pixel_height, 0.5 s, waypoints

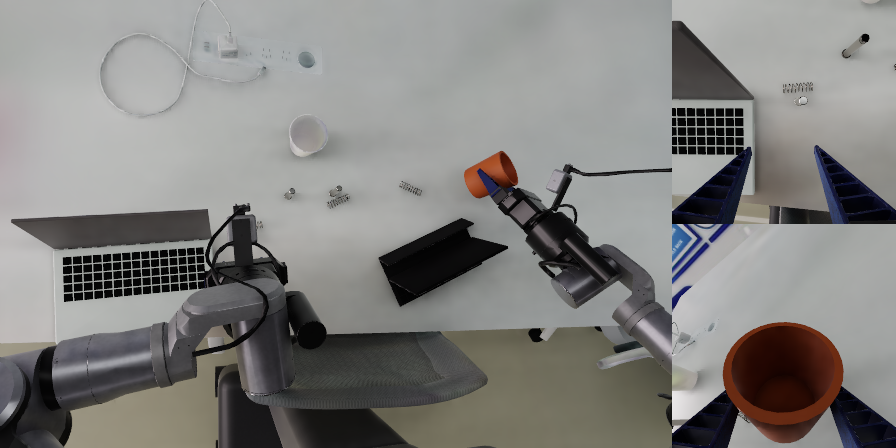R 552 816 218, -33 50 80, 85 53 2, 76. L 33 788 24, -5 93 37, 99 0 12, 64. Camera 912, 25 96 12, 97 -25 0

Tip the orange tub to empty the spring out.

R497177081522480467489 L243262123500500500501
